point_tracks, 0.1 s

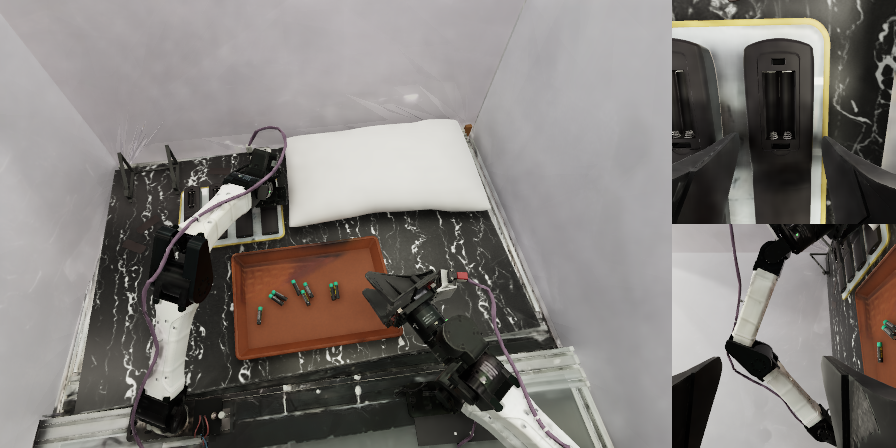R 74 119 731, -57 -69 44, 2 53 85, 82. L -201 -72 1084, -8 -13 99, 99 -12 7, 65. Camera 917, -1 -52 -85
0: (414.1, 334.4, 0.678)
1: (375.3, 273.6, 0.688)
2: (371.7, 293.8, 0.774)
10: (262.7, 202.3, 0.965)
11: (281.9, 197.7, 1.087)
12: (252.5, 201.0, 1.081)

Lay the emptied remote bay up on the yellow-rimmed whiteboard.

0: (414.1, 334.4, 0.678)
1: (375.3, 273.7, 0.688)
2: (371.8, 293.8, 0.774)
10: (256.8, 190.1, 0.907)
11: (277.9, 186.5, 1.028)
12: (247.1, 189.9, 1.023)
